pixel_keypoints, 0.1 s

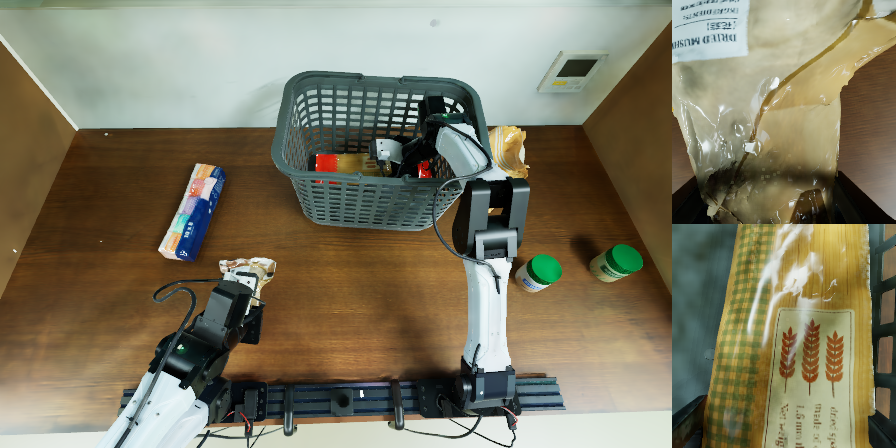R 127 -146 914, -59 21 78, -8 -98 19, 73. L -196 187 736, 3 -5 100, 100 8 -3, 54. Camera 802, 2 -48 -88

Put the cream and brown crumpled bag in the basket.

R582390494549434497546395492 L390660500424631500395627500
